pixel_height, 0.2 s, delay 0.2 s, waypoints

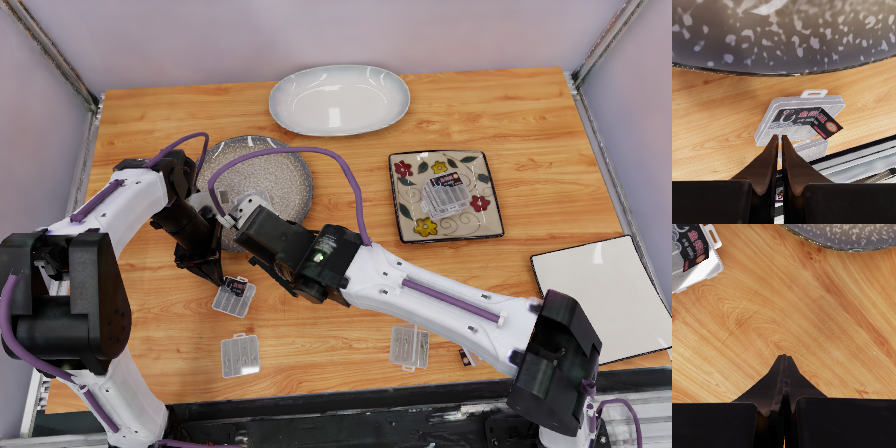R -68 686 220, -33 86 38, 64 -9 76, 0. L -213 760 228, 30 94 -18, 95 -29 5, 0. Camera 795, 0 91 40, 100 0 0

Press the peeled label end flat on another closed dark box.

R272273107508499503501 L219277035500499500500
